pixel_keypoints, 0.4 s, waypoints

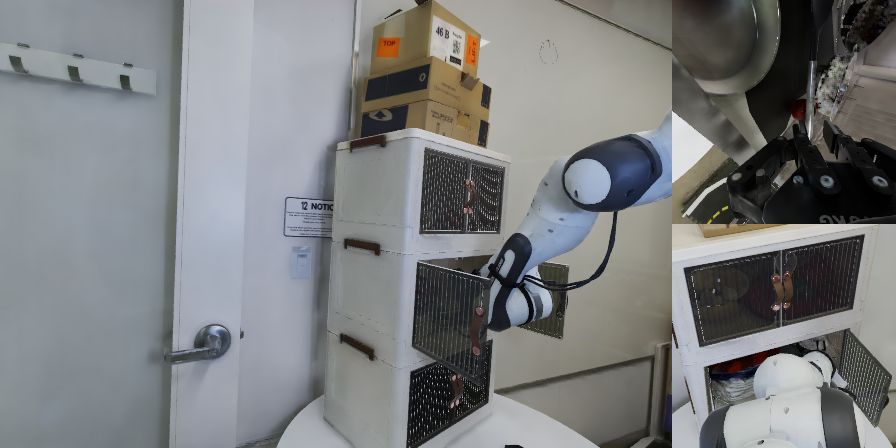R 426 266 1051, -4 58 81, -12 -81 58, 26. Camera 628, 5 -100 -4

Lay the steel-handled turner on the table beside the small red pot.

R641600533630638520624615528
